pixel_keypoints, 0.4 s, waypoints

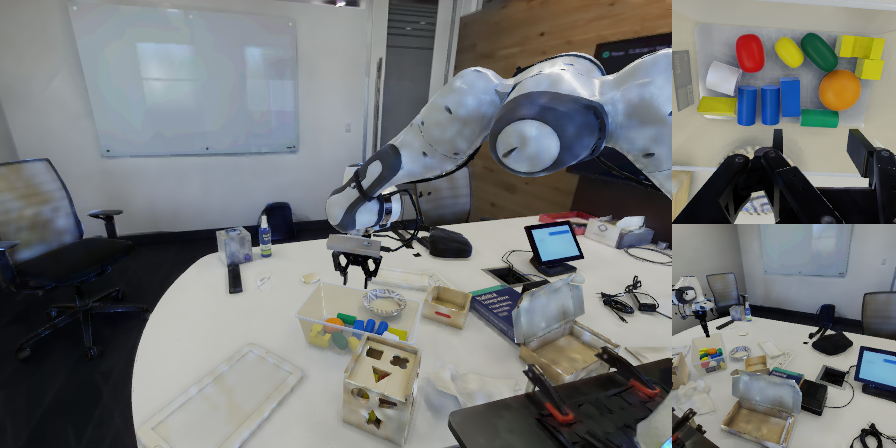R 57 171 943, -1 93 38, -96 -12 26, 57. Camera 679, 2 -93 -36

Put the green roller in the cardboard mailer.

R509559547526608563493602562
